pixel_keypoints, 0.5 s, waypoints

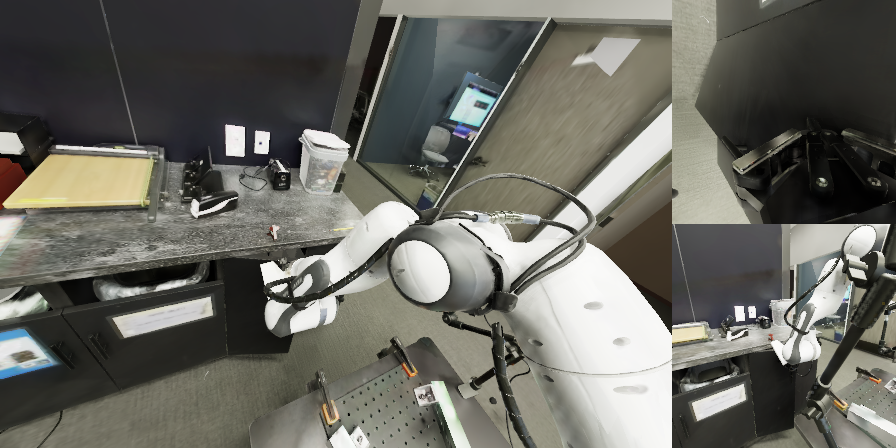R -210 194 823, -55 24 80, -28 -96 9, 0. Camera 565, 25 -78 -57

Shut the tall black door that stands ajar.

R457566544445570540443563538
